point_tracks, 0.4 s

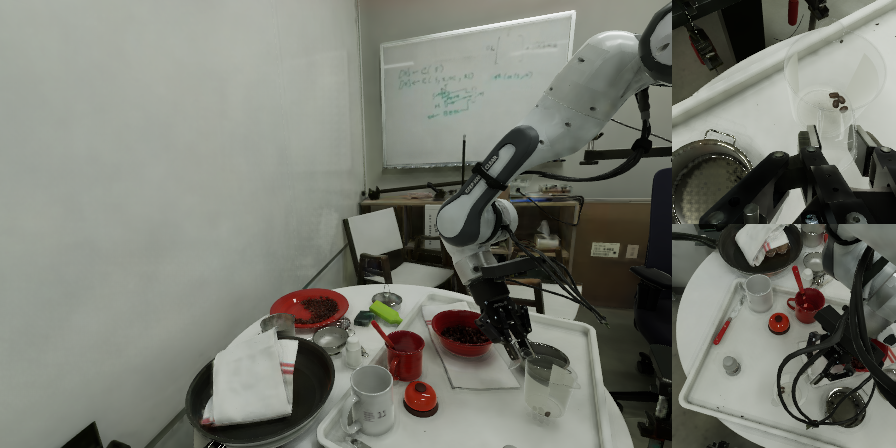R 375 263 657, 28 85 -45, -93 12 -35, 26. Camera 546, -6 -97 -25
0: (492.2, 297.8, 0.710)
1: (529.6, 351.3, 0.665)
2: (513.3, 357.2, 0.649)

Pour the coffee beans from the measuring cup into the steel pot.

0: (497.7, 285.1, 0.681)
1: (527.1, 341.0, 0.655)
2: (523.8, 344.2, 0.641)
